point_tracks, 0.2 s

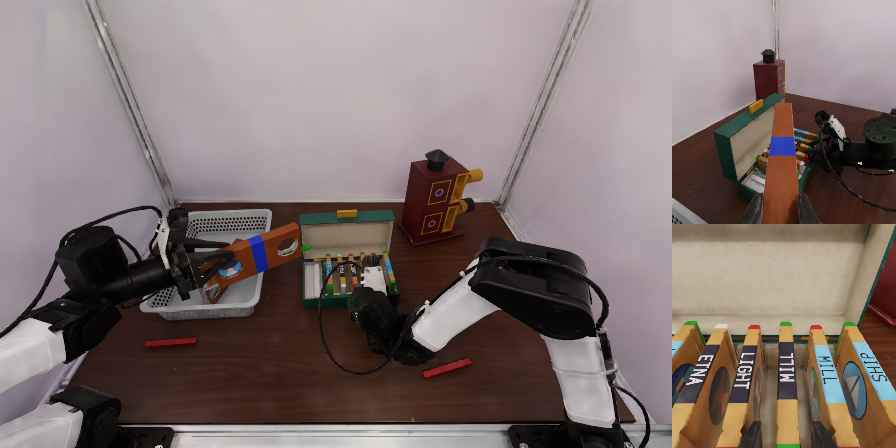R 76 146 770, -7 -40 91, 100 -6 5, 28. L -201 51 575, 86 -28 43, 51 55 -66, 21. Camera 659, 0 -77 -63
0: (376.8, 317.8, 0.660)
1: (357.7, 285.3, 0.769)
2: (377.3, 283.9, 0.771)
10: (151.3, 275.6, 0.524)
11: (228.0, 259.2, 0.562)
12: (221.7, 245.5, 0.589)

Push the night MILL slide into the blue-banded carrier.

0: (377.5, 318.1, 0.659)
1: (358.7, 285.2, 0.767)
2: (377.8, 283.9, 0.770)
10: (151.3, 275.7, 0.524)
11: (226.4, 255.6, 0.569)
12: (223.3, 248.9, 0.582)
